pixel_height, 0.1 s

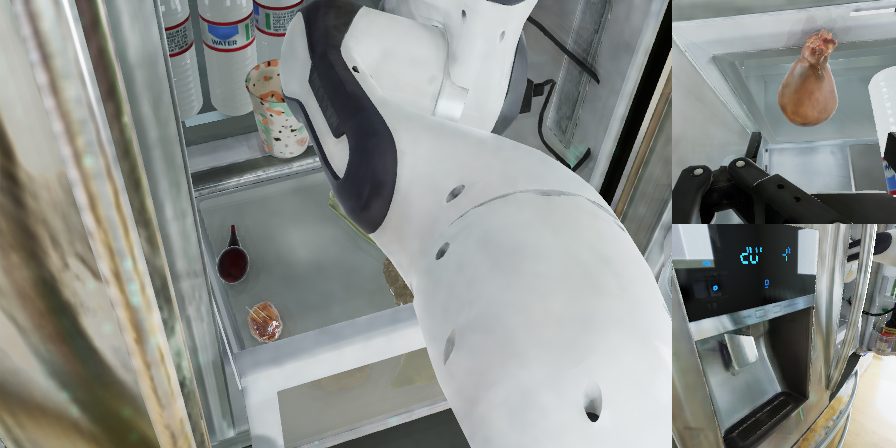R 60 501 742, -15 69 71, -98 -1 -20, 88. Camera 812, 1 74 68, 100 -1 0

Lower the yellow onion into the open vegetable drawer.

R383043304500500500500
